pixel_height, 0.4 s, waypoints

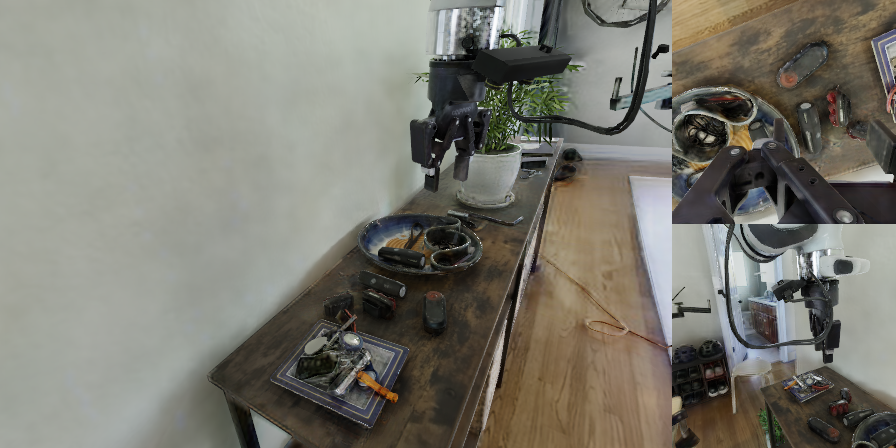R 150 178 494, -4 100 4, -82 -1 -57, 62. Camera 437, -4 43 90, 100 8 0

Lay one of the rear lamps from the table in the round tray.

R439248145496567497501
